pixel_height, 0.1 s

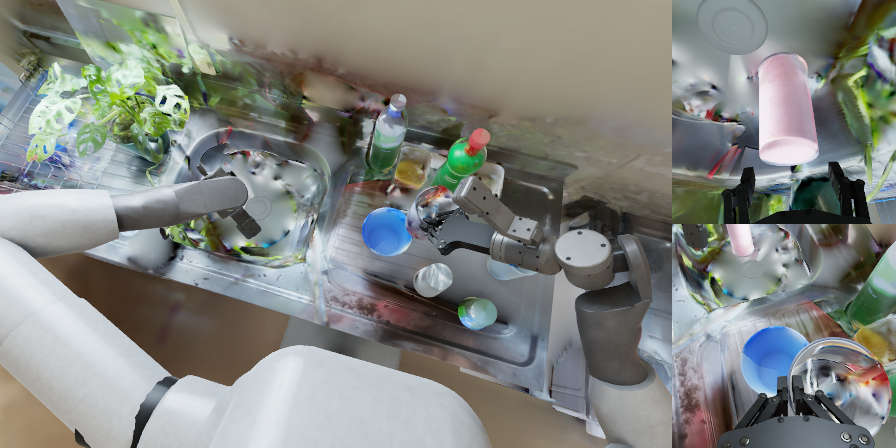R 173 595 193, -63 65 42, 53 -3 85, 5. L -306 756 346, -37 83 42, -74 0 -67, 71. Camera 923, 0 95 31, 100 0 0

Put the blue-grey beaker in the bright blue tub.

R398229333501483497495 L216187167500500500501
